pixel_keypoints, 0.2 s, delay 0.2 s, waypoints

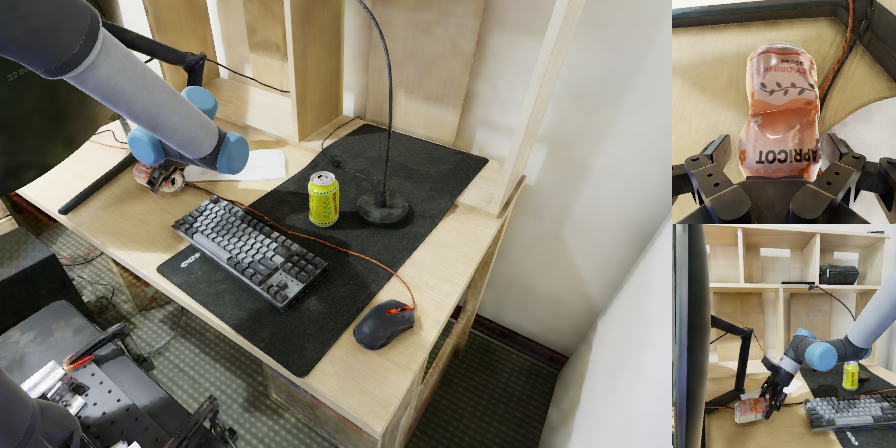R -429 -110 1024, -53 48 70, 39 -60 70, 85. Camera 615, 0 -76 -65

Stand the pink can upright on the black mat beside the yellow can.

R344392501322447509344422493
